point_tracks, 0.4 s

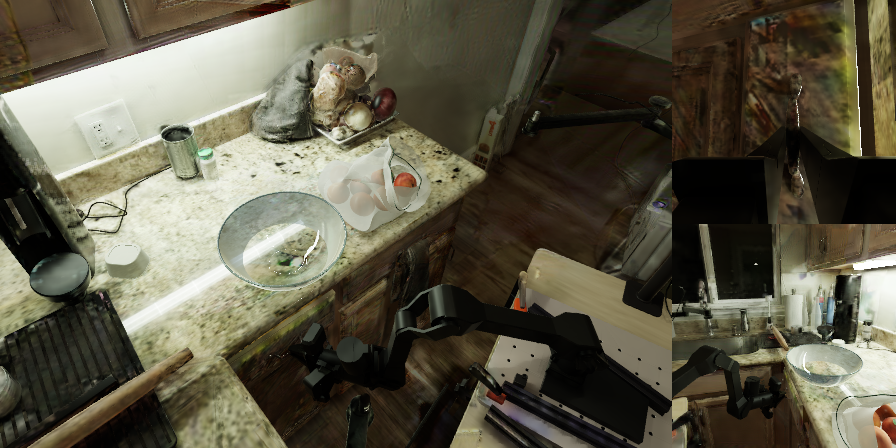R -99 300 1025, -89 -12 45, -17 -81 -56, 9. Camera 825, 0 -69 -72
0: (339.3, 364.8, 0.971)
1: (295.5, 355.2, 1.033)
2: (292.7, 347.2, 1.017)

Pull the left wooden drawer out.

0: (362.1, 381.5, 0.925)
1: (316.2, 379.6, 0.988)
2: (313.4, 373.0, 0.981)
